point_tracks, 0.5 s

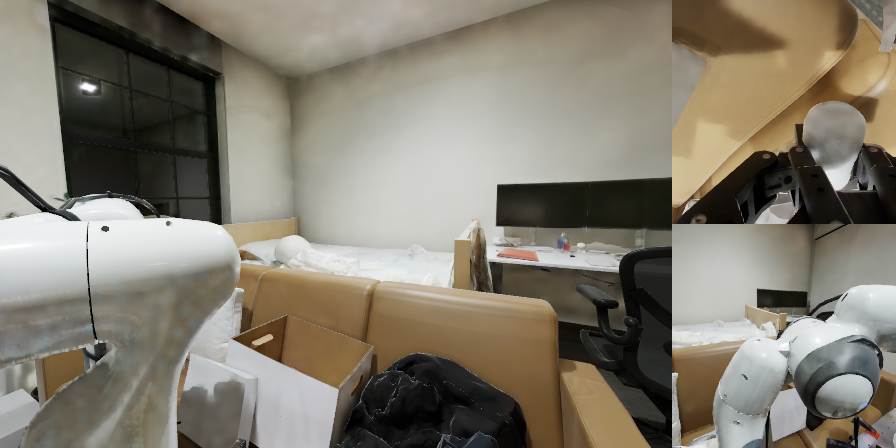R -623 591 881, -5 90 42, -99 1 -15, 26. Camera 721, -1 -100 -8
0: (136.0, 380.8, 0.830)
1: (153.1, 404.1, 0.885)
2: (137.8, 405.7, 0.878)

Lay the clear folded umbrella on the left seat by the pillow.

0: (135.5, 395.5, 0.838)
1: (147.8, 416.0, 0.896)
2: (141.1, 416.7, 0.893)
